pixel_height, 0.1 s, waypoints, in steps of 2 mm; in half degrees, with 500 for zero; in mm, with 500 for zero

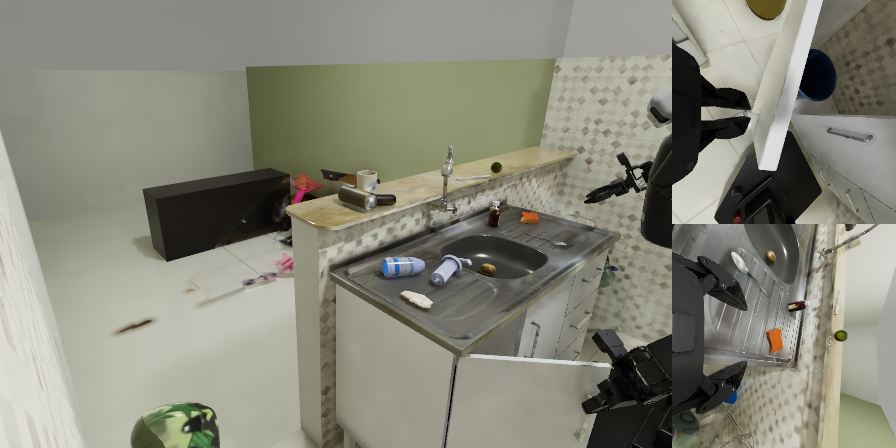R 1086 519 1640, -67 57 47, 57 0 82, 92. L 666 827 784, -8 89 44, 98 0 17, 10. Camera 1346, 0 36 93, 100 0 0

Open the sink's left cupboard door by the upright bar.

L592417259497502500490
